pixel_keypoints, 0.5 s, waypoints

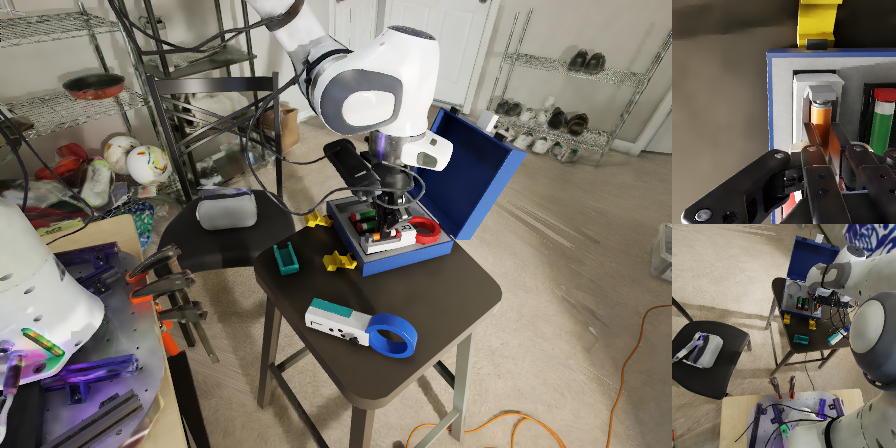R 94 12 656, -2 77 64, -34 -61 72, 13. Camera 441, 3 -77 -64

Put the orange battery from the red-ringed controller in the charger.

R571385575564466574559459558
